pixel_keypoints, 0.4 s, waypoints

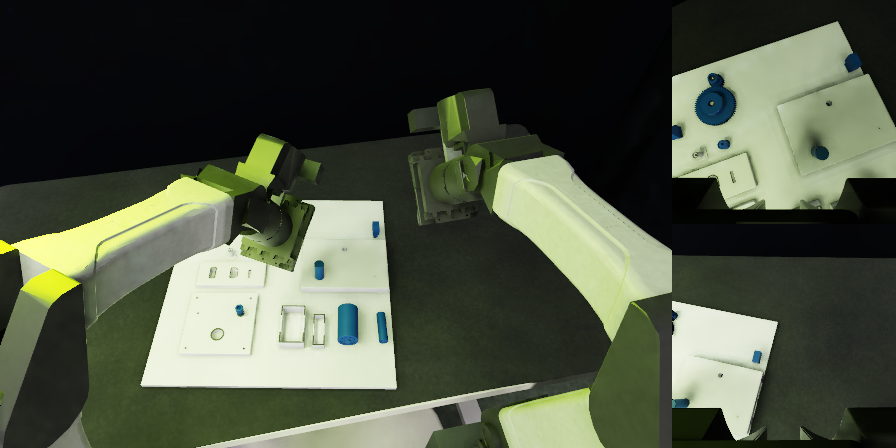R 146 -9 725, -14 2 99, 98 -15 15, 30. L -88 62 741, 16 18 97, 94 28 -20, 32. Camera 703, 0 -65 -76

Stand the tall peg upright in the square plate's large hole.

R640494492592499494620493493 L456517539493549525469532531
